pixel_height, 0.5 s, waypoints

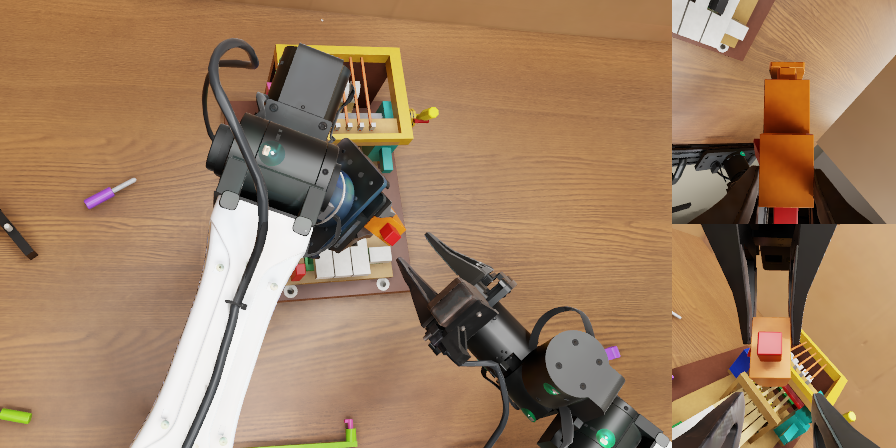R 227 581 146, -61 20 77, 56 -58 60, 39. L 172 572 183, 68 73 5, 56 -57 60, 27. Camera 860, 22 93 28, 97 -23 0

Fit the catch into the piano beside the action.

R420256276500501500501 L379219297501502496473
